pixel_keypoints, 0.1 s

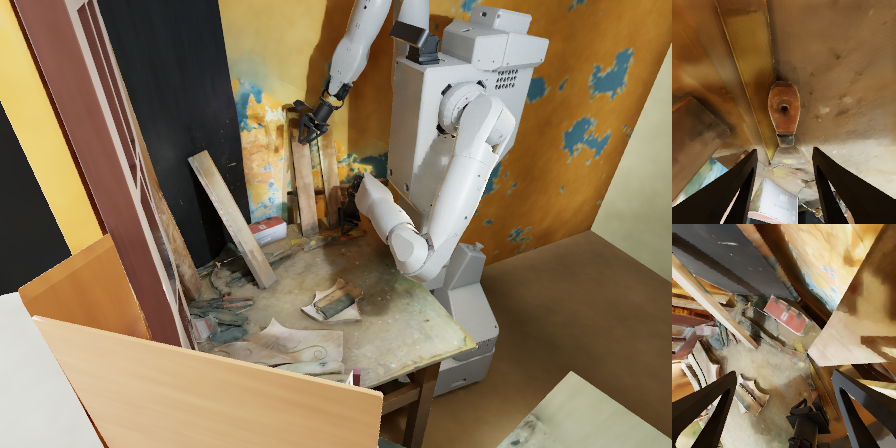R -110 -300 1447, -56 78 29, 26 -17 95, 90. L 26 17 1563, -33 75 58, 12 64 -76, 50. Camera 981, 0 -83 -56

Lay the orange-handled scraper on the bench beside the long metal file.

L516477510506520512505505506
